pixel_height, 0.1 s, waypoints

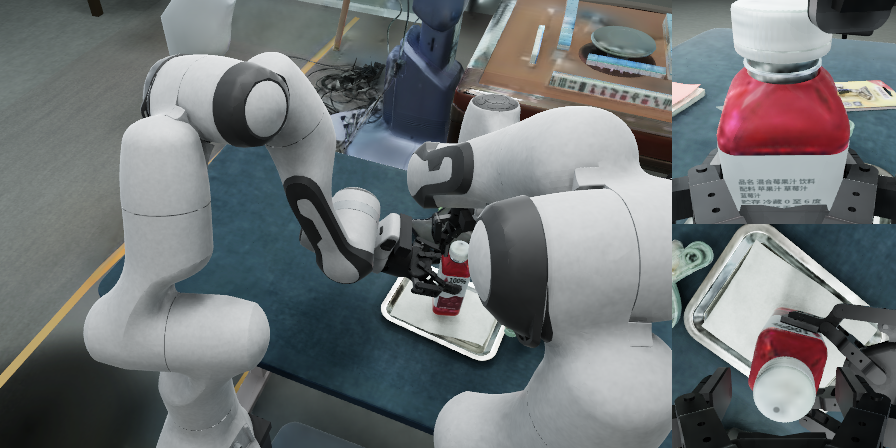R 248 793 729, 2 100 1, -99 2 -15, 64. L 243 892 739, 93 34 -10, -11 0 -99, 55. Camera 1012, 0 71 71, 100 0 0

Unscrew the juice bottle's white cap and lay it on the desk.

R461247211500498502501 L453276120500499500460
